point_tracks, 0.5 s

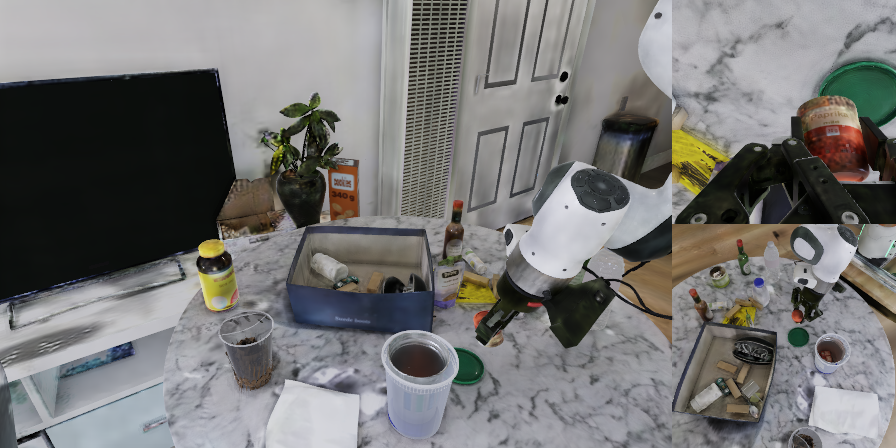R 284 196 733, -12 70 70, -76 40 -52, 45. Camera 595, -2 -89 -45
0: (519.3, 293.1, 0.648)
1: (500.3, 321.7, 0.749)
2: (480.5, 340.6, 0.716)

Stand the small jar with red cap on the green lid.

0: (505.1, 326.9, 0.657)
1: (467.9, 344.6, 0.758)
2: (459.3, 350.5, 0.745)
